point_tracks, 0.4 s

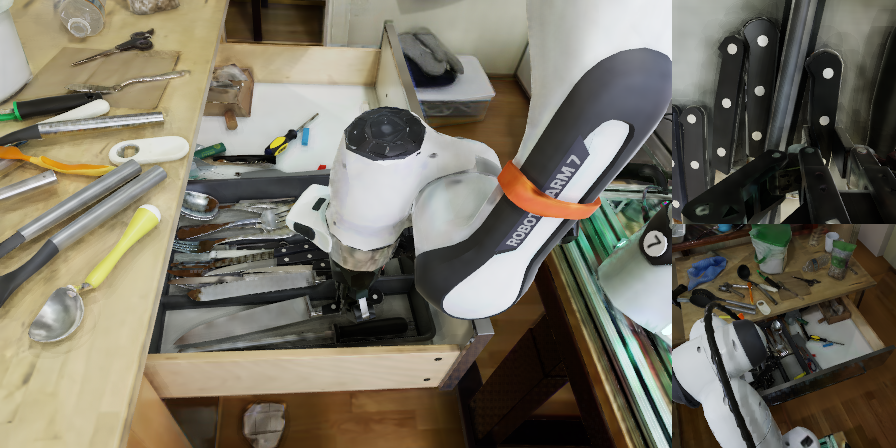R 14 117 662, -9 57 81, 28 80 -53, 18. Camera 630, 6 -66 -75
0: (355.1, 261.5, 0.564)
1: (341.7, 290.5, 0.672)
2: (349.1, 312.8, 0.652)

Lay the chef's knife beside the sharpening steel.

0: (352.2, 262.7, 0.567)
1: (340.5, 295.5, 0.671)
2: (344.7, 309.2, 0.658)
